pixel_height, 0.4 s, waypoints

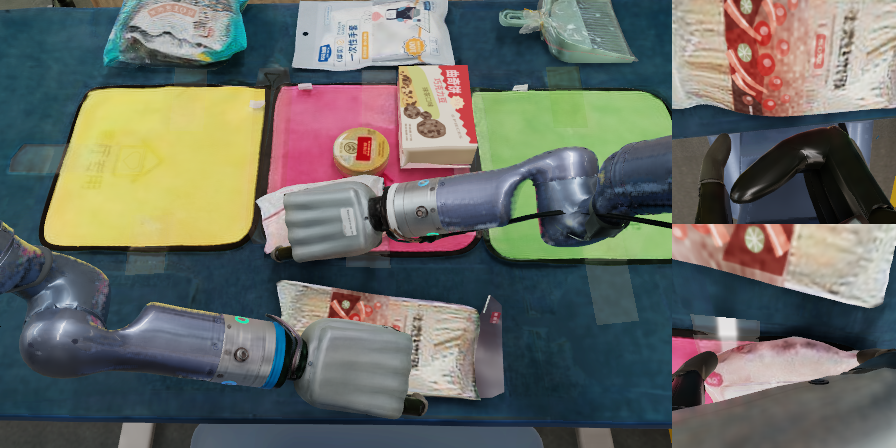R -32 665 384, -2 95 30, -100 0 -7, 104, tips 4 67 145, 4 161 145, -14 84 91, -31 83 84, -45 82 69. L 6 640 188, 1 100 -4, 99 -1 -12, 96, tips 11 67 140, 21 154 143, 32 81 98, 42 80 77, 56 83 63. Camera 695, -3 85 52, 100 3 0

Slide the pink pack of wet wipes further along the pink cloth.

R336252025503491500500 L362389055500500500506t500501500i500499500
